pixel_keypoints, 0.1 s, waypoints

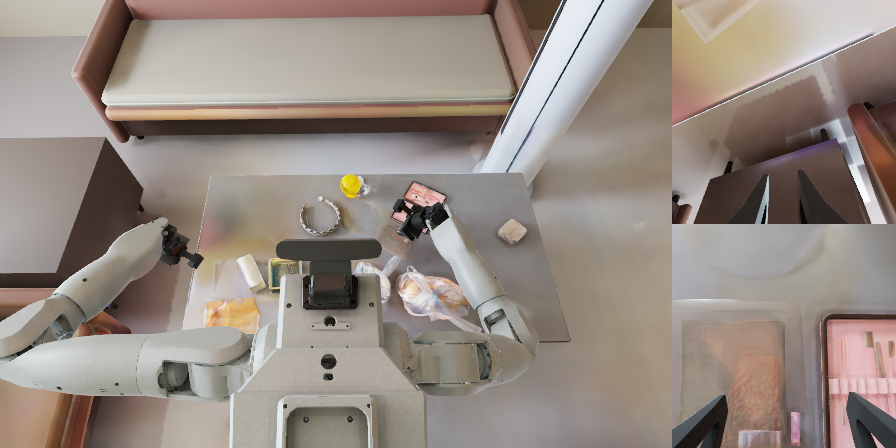R 253 5 1524, -40 15 90, 52 -77 36, 72. L -528 112 1367, -13 43 89, -44 78 -44, 18. Camera 1382, -1 -50 -86

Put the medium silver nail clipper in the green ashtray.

R596472518577506514587475520 L324529498331556500336545497
